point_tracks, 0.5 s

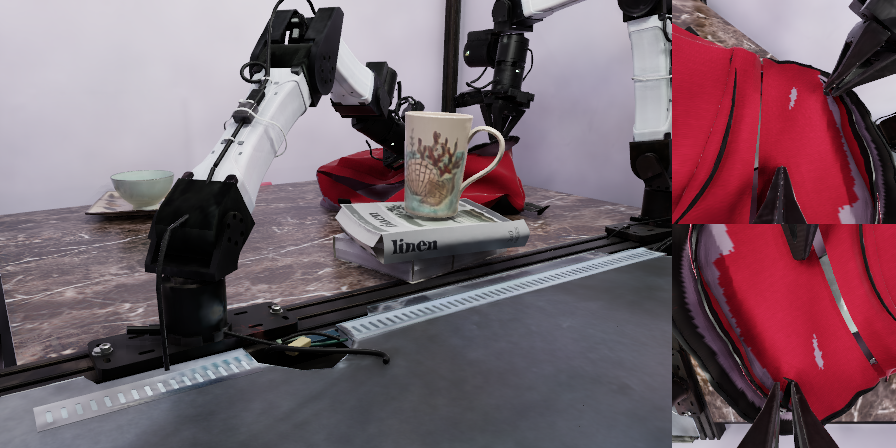R 319 -171 1181, -15 98 9, -42 -15 90, 13. L 188 -120 1145, 74 37 56, 67 -33 -66, 0. Camera 269, -1 -97 -25
0: (508.0, 76.7, 1.170)
1: (503.0, 137.9, 1.166)
2: (491.9, 137.6, 1.196)
10: (391.1, 133.3, 1.078)
11: (438.3, 159.6, 1.139)
12: (430.2, 163.8, 1.152)

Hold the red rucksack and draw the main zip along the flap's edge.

0: (510.1, 77.6, 1.167)
1: (495.2, 137.2, 1.165)
2: (488.7, 136.8, 1.184)
10: (391.7, 138.0, 1.079)
11: (438.4, 165.3, 1.140)
12: (430.2, 169.4, 1.153)
